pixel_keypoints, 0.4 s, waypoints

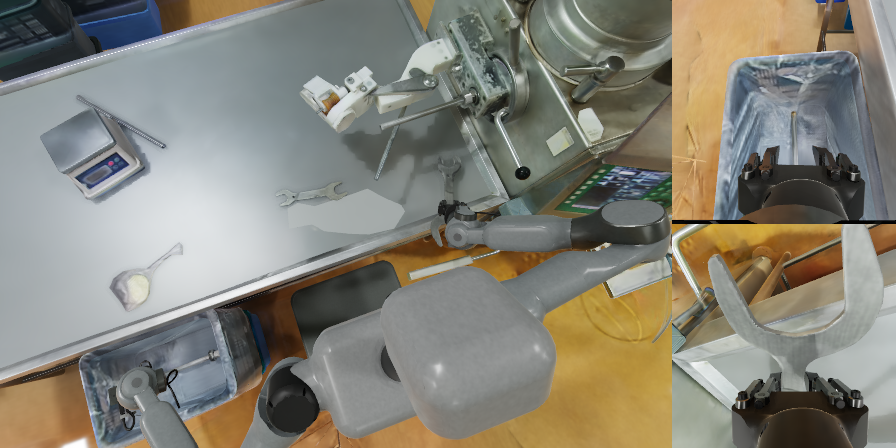R 402 -80 1219, 19 -34 92, -98 -4 19, 31. L -596 500 1083, -42 37 83, -34 -91 23, 49. Camera 1212, 0 -25 -97

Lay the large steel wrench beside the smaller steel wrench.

R618473479618456481612455476 L311737500310718501315755499
